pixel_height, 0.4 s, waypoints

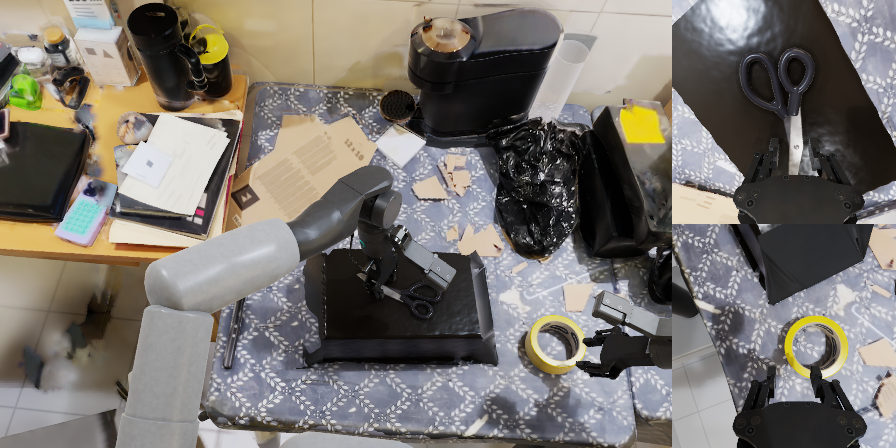R 466 1063 331, -45 86 22, 43 0 90, 39. L 113 1068 463, 16 98 -10, -55 1 -83, 34. Camera 1200, 2 87 48, 100 -2 0

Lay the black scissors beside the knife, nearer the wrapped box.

R587354137500500500501 L385286126500500500499
